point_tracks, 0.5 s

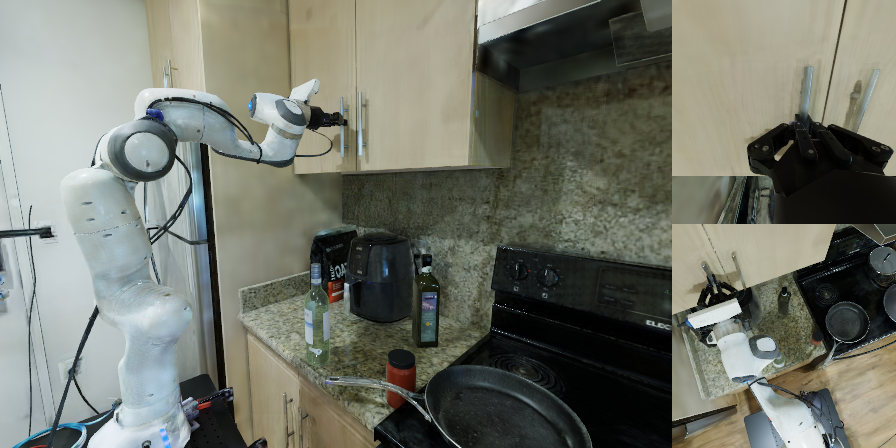R 25 -365 1060, 76 -10 64, 65 10 -76, 13. Camera 550, -2 -99 -14
0: (316.0, 118.4, 0.983)
1: (339.8, 123.5, 1.072)
2: (346.0, 122.0, 1.047)

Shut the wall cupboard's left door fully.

0: (316.5, 116.6, 0.982)
1: (337.4, 122.5, 1.083)
2: (349.0, 119.6, 1.036)
